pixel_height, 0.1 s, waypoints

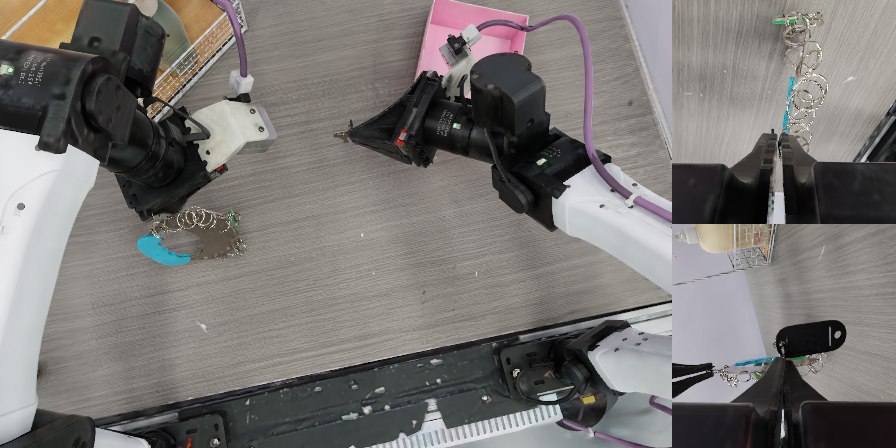R 39 588 220, -78 47 41, 45 88 -14, 2. L -180 542 122, 21 98 -2, 46 -11 -88, 2. Camera 745, 1 99 17, 100 -1 0

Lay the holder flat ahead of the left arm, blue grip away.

R380124178499492488498 L154212218514518497498
